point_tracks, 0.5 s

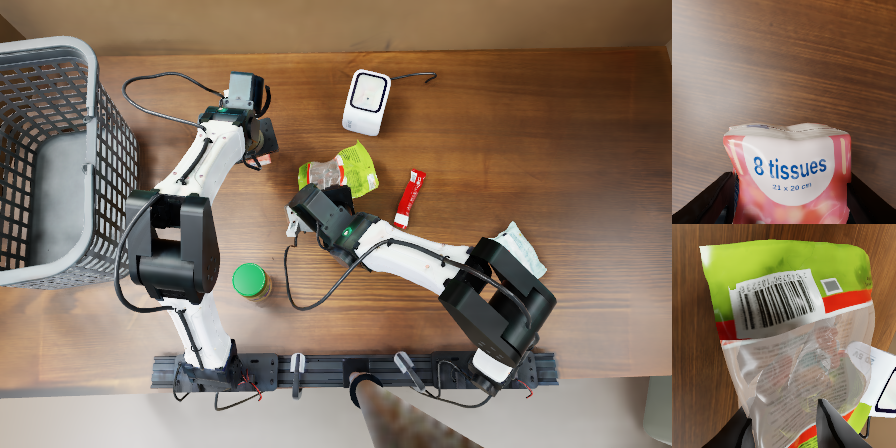R 0 -60 879, -4 -45 89, -19 -87 -45, 31. L -175 -169 915, -6 -7 100, 96 -26 4, 50. Camera 893, 0 -30 -95
0: (338.5, 220.8, 0.772)
1: (338.1, 206.1, 0.890)
2: (333.5, 184.2, 0.867)
10: (247.1, 138.9, 0.795)
11: (271.3, 142.2, 0.916)
12: (240.1, 150.5, 0.913)

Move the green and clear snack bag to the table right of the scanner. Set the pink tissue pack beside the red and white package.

0: (338.6, 217.0, 0.754)
1: (336.6, 194.0, 0.864)
2: (334.5, 182.5, 0.851)
10: (247.3, 139.6, 0.797)
11: (267.5, 144.1, 0.917)
12: (244.2, 150.2, 0.915)
